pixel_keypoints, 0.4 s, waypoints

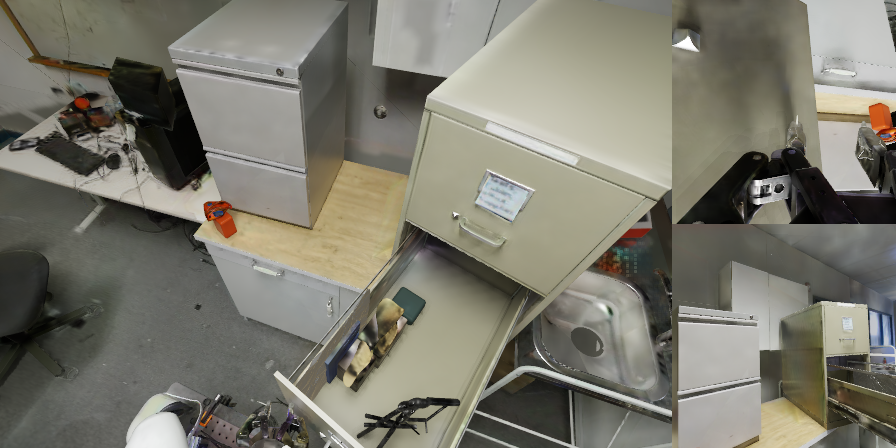R -121 396 742, 1 -21 98, -100 -7 -1, 38. Camera 1110, 0 -63 -77

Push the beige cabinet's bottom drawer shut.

R466786572483728561460725561
